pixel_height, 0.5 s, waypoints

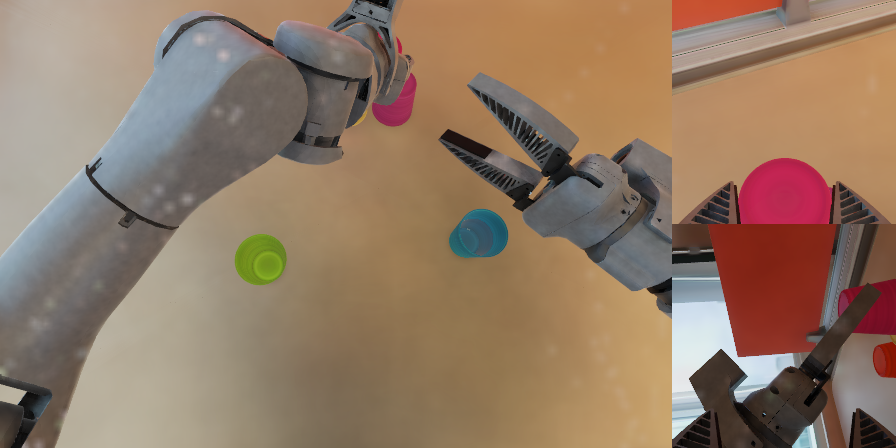R 157 364 208, -73 8 68, 1 99 -11, 85. L 87 475 372, 28 71 65, 92 -1 -39, 61. Camera 626, 4 97 23, 100 -4 0

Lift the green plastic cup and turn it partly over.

R466117262500500500501 L382055149500500500511
